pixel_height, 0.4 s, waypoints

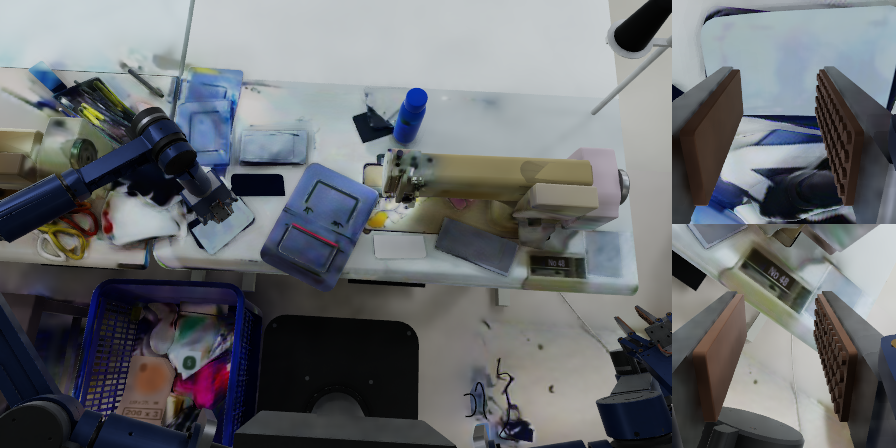R 527 859 57, 3 84 55, 82 -33 46, 30. L -262 1070 315, 0 100 0, -77 0 -64, 31. Camera 1174, 0 97 26, 100 0 0

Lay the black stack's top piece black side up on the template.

R632320315500500500502 L245207042500501500501
